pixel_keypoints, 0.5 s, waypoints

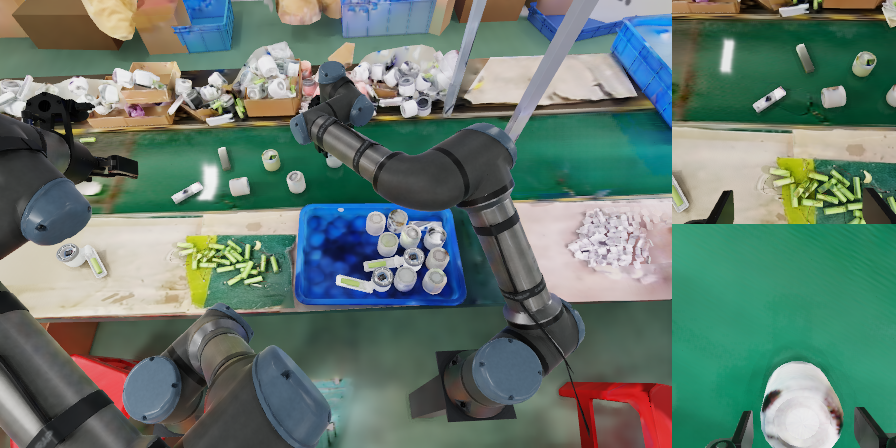R -5 -252 1227, 2 52 86, 84 -47 26, 71. L -444 -97 708, -1 4 100, 100 -6 2, 87. Camera 975, -2 -51 -86

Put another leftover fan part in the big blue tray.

R498358513486406511510387513 L235409500307425500250430500
